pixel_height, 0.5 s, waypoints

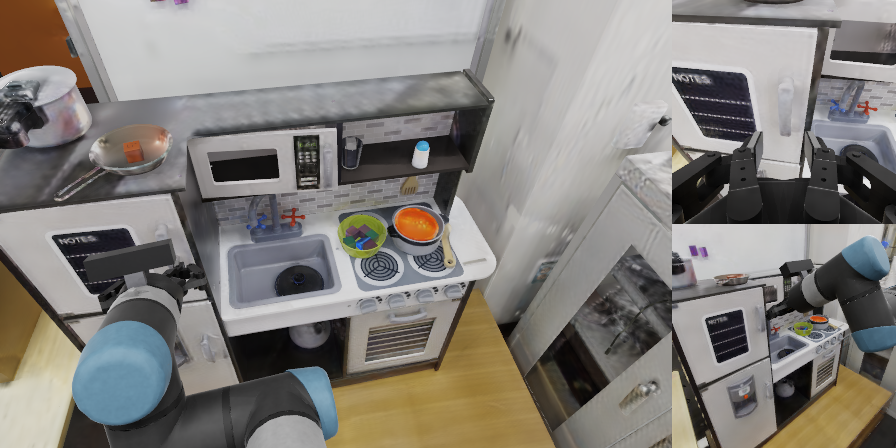R -254 516 391, -26 54 80, 95 0 30, 38. Camera 815, 1 72 69, 100 -1 0

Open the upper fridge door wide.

R164261270505516501493
